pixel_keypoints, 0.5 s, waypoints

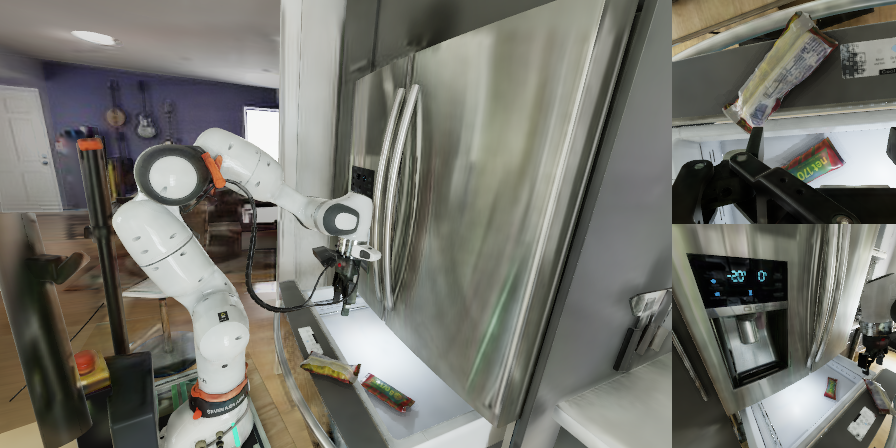R 11 256 855, -18 98 8, -27 -13 95, 87. Camera 600, 7 -96 -26

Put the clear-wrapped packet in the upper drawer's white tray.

R517622410497691437511661440
